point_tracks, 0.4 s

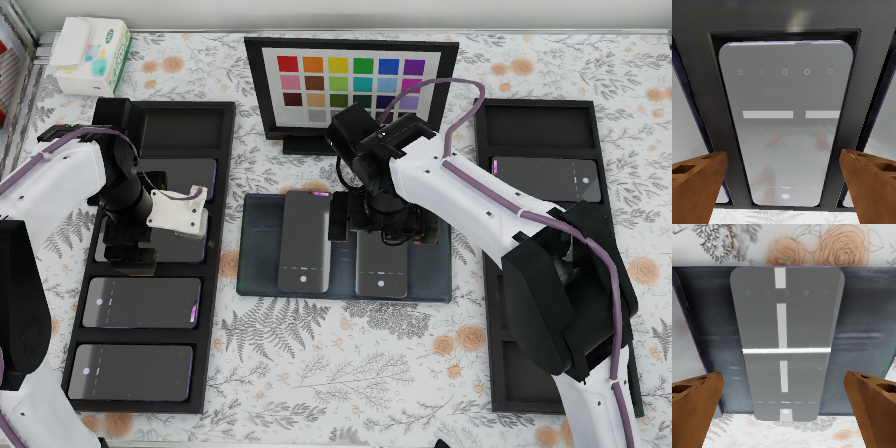R 66 18 895, 0 40 92, 100 4 -2, 96. L -275 14 910, 1 40 92, -2 92 -40, 89. Camera 863, -2 -42 -91
0: (387.2, 200.1, 0.785)
1: (341.4, 234.6, 0.896)
2: (421.2, 237.6, 0.893)
10: (123.7, 197.9, 0.800)
11: (145.5, 267.8, 0.889)
12: (155.5, 200.2, 0.932)

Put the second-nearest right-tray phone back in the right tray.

0: (387.0, 202.5, 0.790)
1: (341.8, 237.2, 0.901)
2: (421.9, 240.1, 0.898)
10: (123.0, 196.6, 0.797)
11: (145.1, 266.1, 0.887)
12: (155.0, 198.2, 0.929)
